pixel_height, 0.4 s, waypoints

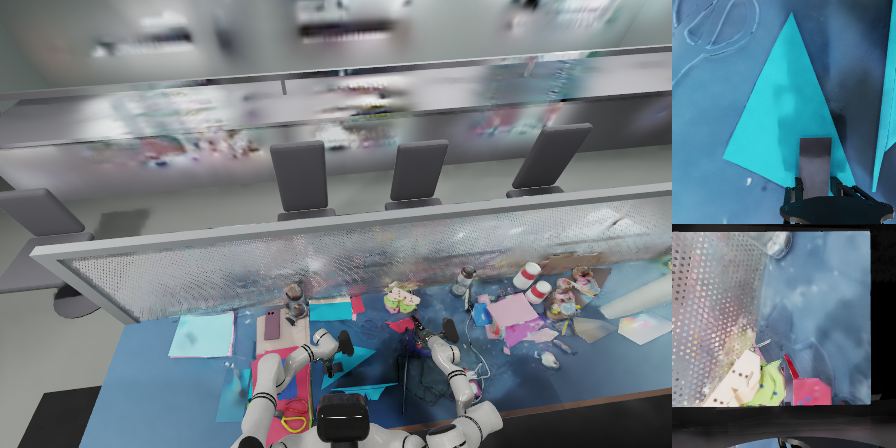R 326 1313 545, -10 77 63, 26 64 -73, 65. L -63 1356 375, 0 100 0, 23 0 -97, 38. Camera 1375, -2 74 67, 100 3 0

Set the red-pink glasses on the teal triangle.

R416323044500502501501 L329369019500500500495
